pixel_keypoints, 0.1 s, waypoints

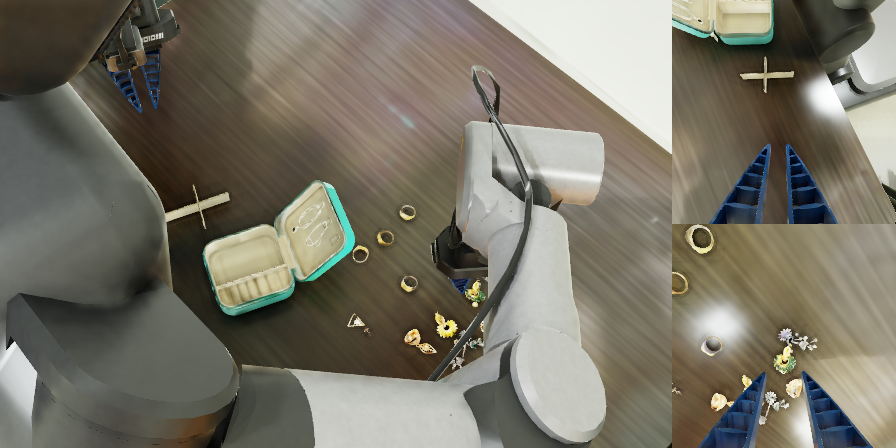R 172 75 988, 0 45 89, 100 -6 3, 35. L -239 -156 1035, 16 82 55, -95 28 -14, 15. Camera 955, 0 -45 -89

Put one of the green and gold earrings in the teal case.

R660528500618595500667591500 L281178500295321500325309500
